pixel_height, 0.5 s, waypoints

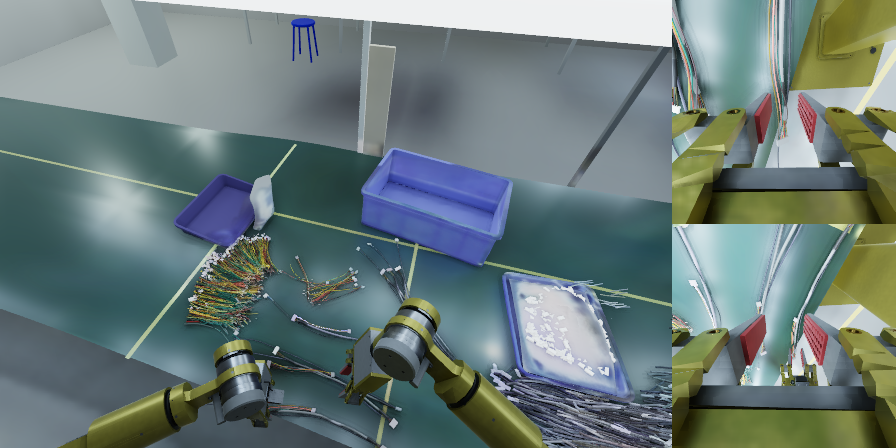R 17 786 239, -31 95 2, -4 0 -100, 42. L -174 894 213, 1 100 0, -4 0 -100, 30. Base. Camera 928, 0 73 69, 100 1 0

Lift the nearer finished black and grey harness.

R345383142500500500502 L267411019500501501502
